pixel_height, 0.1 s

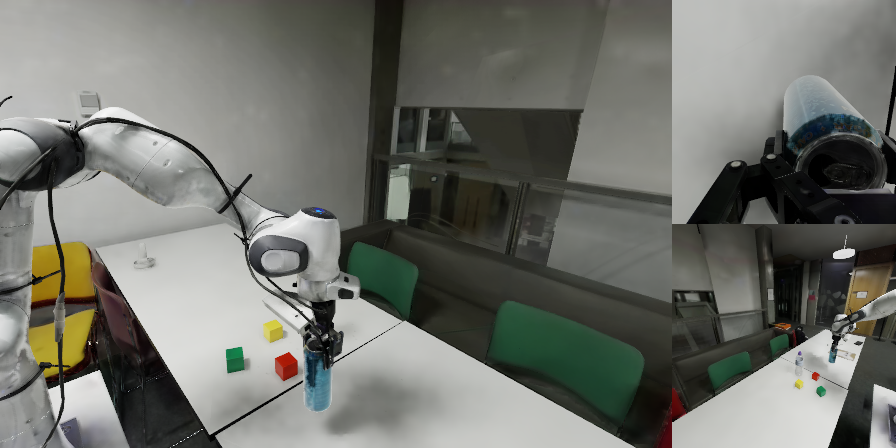R -26 529 649, 0 100 1, -68 -1 74, 66. Camera 751, 1 31 95, 100 -3 0

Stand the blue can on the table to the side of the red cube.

R324352209499500500499
